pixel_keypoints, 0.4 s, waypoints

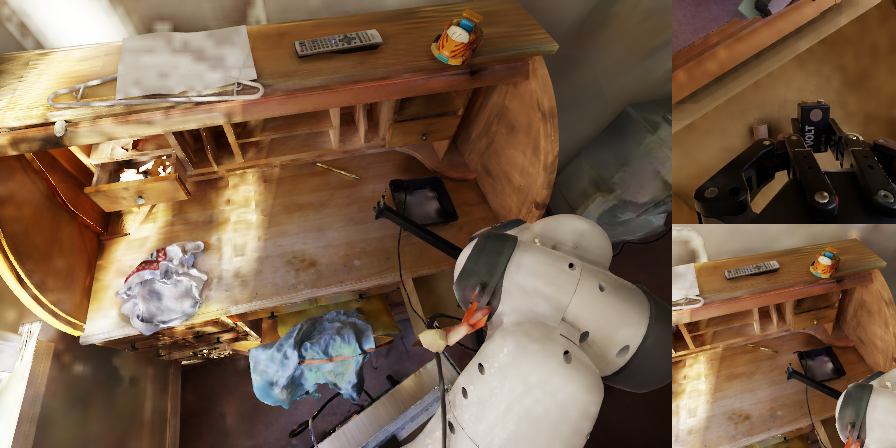R 401 236 979, -29 47 83, -91 -40 -9, 28. Camera 1026, 0 -49 -87

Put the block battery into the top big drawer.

R651597518627615516622611518
